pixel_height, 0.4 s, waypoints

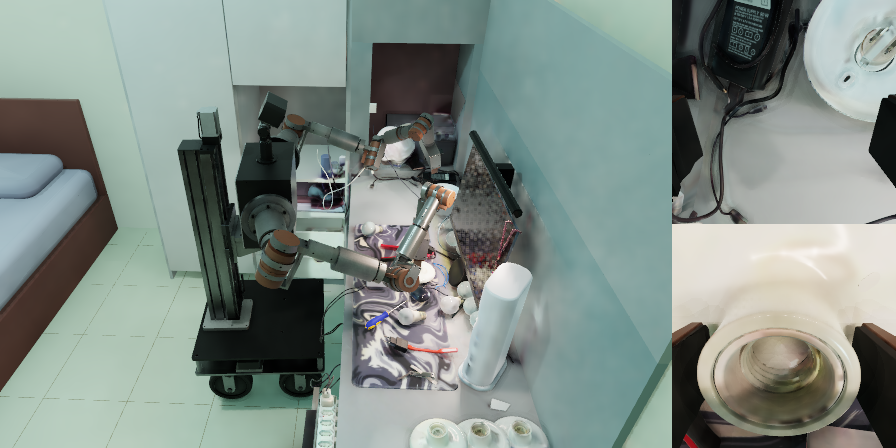R 281 1104 1370, -5 100 -8, -7 -8 -99, 57. L 404 984 1891, 22 88 42, 24 37 -90, 72. Base. Camera 1157, 0 56 83, 100 0 0

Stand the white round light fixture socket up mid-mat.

R416264051500500500493 L431164173500500500500
